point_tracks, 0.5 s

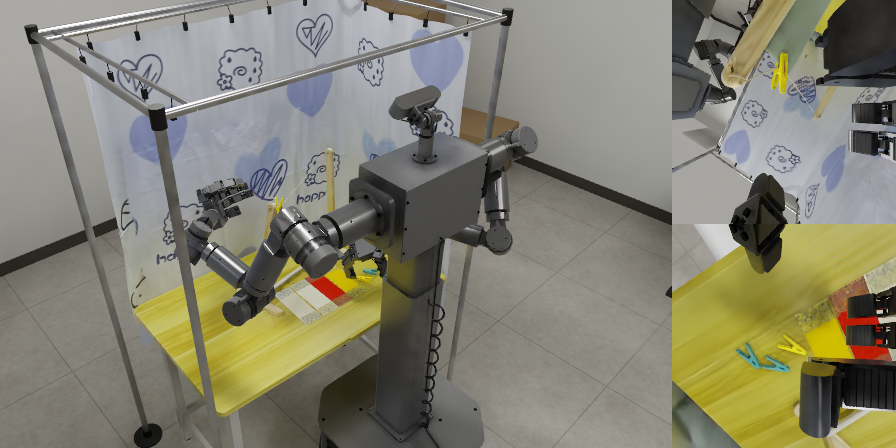R 118 167 2125, 23 76 60, 88 11 -47, 84, tips -59 -46 147, -84 -141 146, -59 -160 143, -6 -90 64. L -302 -115 1924, 82 -57 -3, 15 16 98, 85, tips -59 66 139, -77 161 130, -55 188 129, -11 105 32. Camera 1458, 0 -83 -56
0: (362.1, 245.8, 2.053)
1: (356.1, 268.5, 2.149)
2: (382.1, 272.6, 2.101)
3: (-0.059, -0.046, 0.147)
4: (-0.084, -0.141, 0.146)
5: (-0.059, -0.160, 0.143)
6: (-0.006, -0.090, 0.064)
10: (213.0, 209.8, 1.927)
11: (247.8, 192.3, 1.975)
12: (238.1, 185.1, 1.873)
13: (-0.059, 0.066, 0.139)
14: (-0.077, 0.161, 0.130)
15: (-0.055, 0.188, 0.129)
16: (-0.011, 0.105, 0.032)

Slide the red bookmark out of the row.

0: (354.0, 246.9, 2.068)
1: (348.0, 269.1, 2.167)
2: (374.5, 273.4, 2.117)
3: (-0.059, -0.047, 0.147)
10: (212.3, 206.7, 1.922)
11: (248.2, 192.3, 1.978)
12: (240.2, 184.1, 1.871)
13: (-0.059, 0.067, 0.139)
